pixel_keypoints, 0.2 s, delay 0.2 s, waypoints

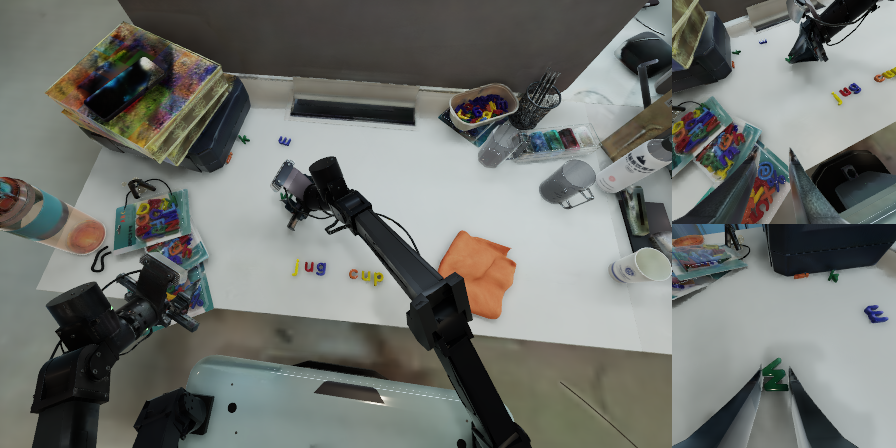R -123 -69 784, -73 -10 68, 42 -85 32, 27. L -290 109 614, 33 -40 86, 85 52 -9, 32. Camera 739, -1 -36 -93

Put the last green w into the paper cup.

R485462500450464504454454493 L300641499364591499345573499
